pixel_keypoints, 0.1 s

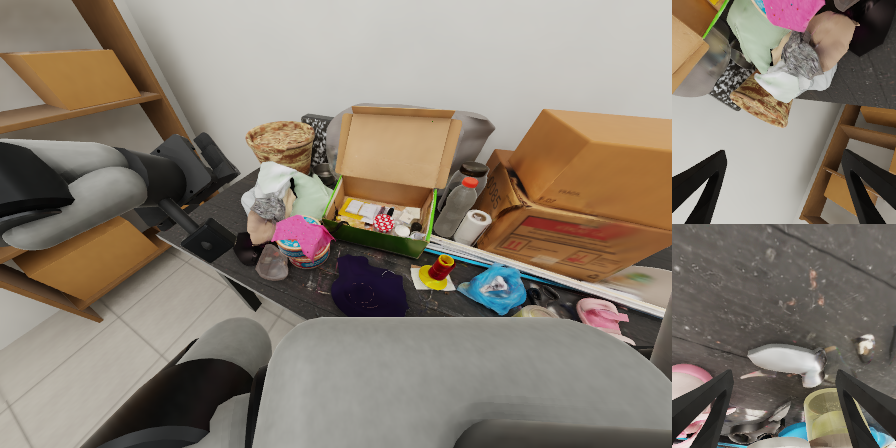R 503 281 364, 1 59 81, -100 1 1, 81. L -204 -62 311, 1 -14 99, -82 57 9, 89. Base. Camera 500, -1 -70 -71

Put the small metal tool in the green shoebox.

R841722520780718514726718516 L301434500354472499402416501 B500500500
